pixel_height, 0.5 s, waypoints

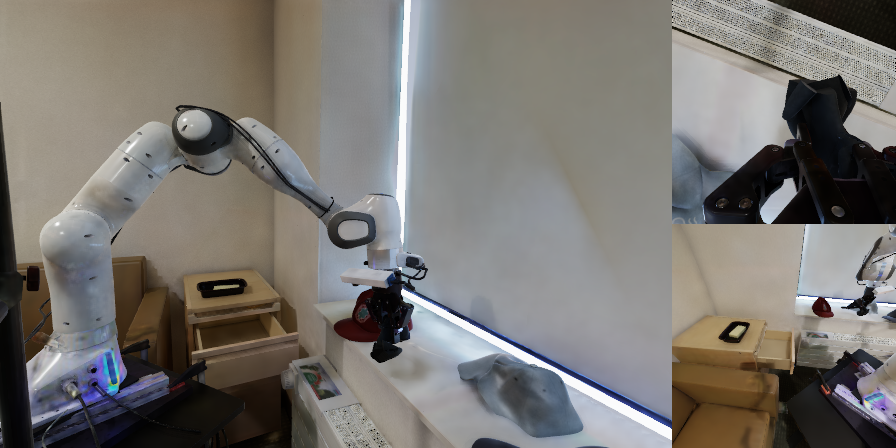R 142 367 768, 10 99 -10, -66 14 74, 29. Camera 521, 0 12 99, 100 -2 0

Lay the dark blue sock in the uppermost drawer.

R336301177513433511471
